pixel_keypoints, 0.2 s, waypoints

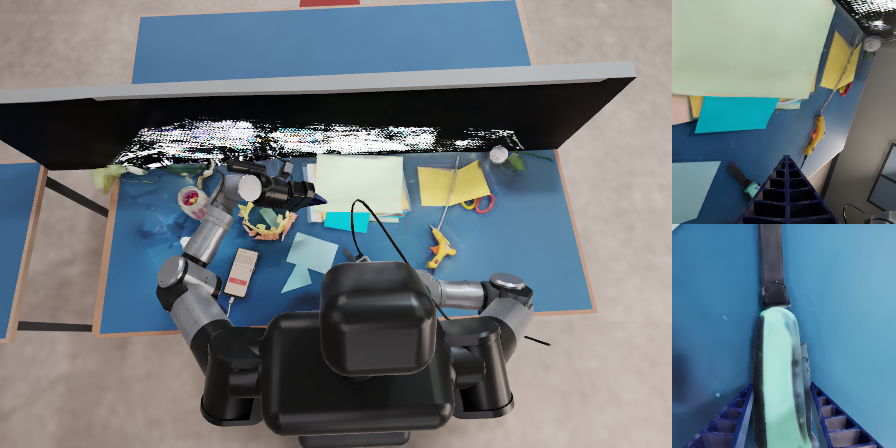R 119 199 1184, -15 6 99, 83 -54 16, 48. L -35 -69 1126, 75 4 66, 60 -44 -67, 0. Camera 1209, -1 -29 -96

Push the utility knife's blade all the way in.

R547599500534595503539590497 L458461505492463501490467502
